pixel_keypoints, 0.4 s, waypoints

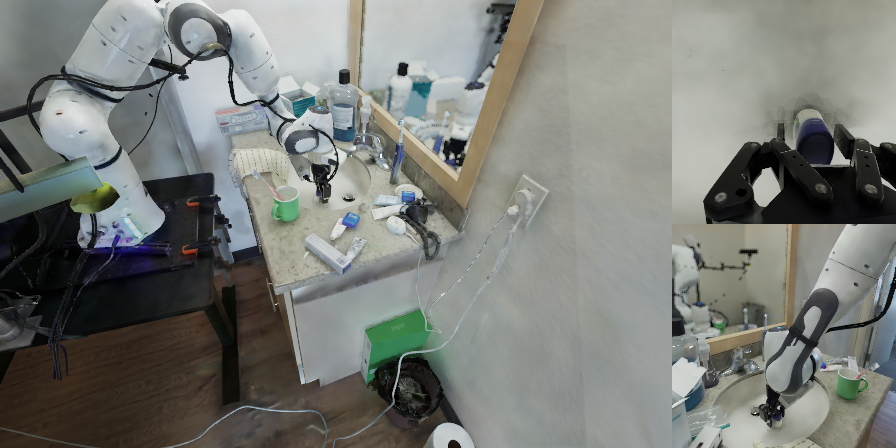R -54 -106 1217, -1 73 68, -36 -64 68, 60. Camera 658, 1 -72 -69

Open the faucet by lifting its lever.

R482367409492419421485404418
